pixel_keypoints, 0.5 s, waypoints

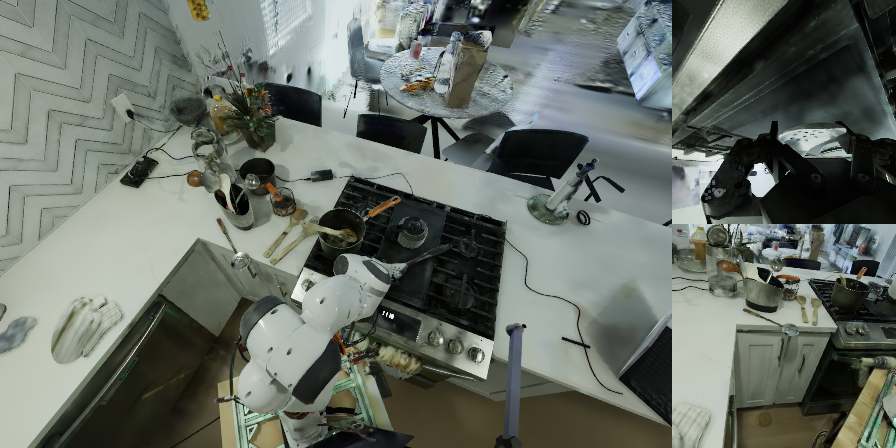R 228 193 1146, 62 19 76, -41 -75 52, 69. Camera 1097, 0 -57 -82

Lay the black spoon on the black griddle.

R541569500559579509553564491
